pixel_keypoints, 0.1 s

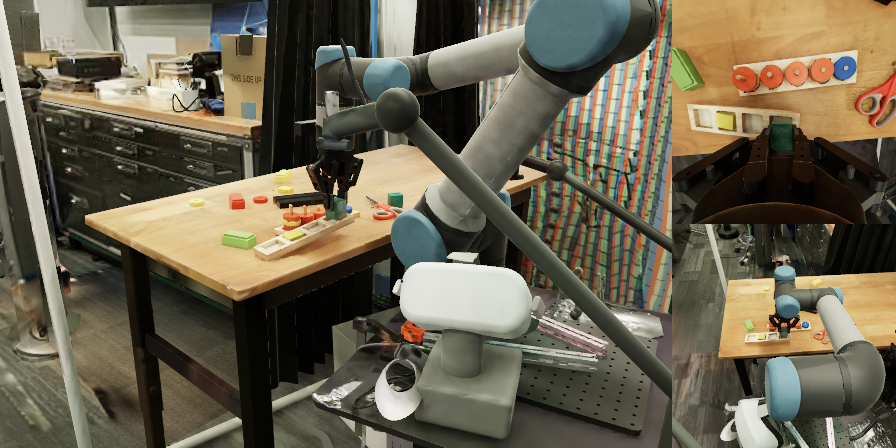R -1 -48 1229, 0 95 31, 77 -20 61, 25. Camera 429, 0 -95 -32

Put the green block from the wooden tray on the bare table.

R499375499495463506503460493
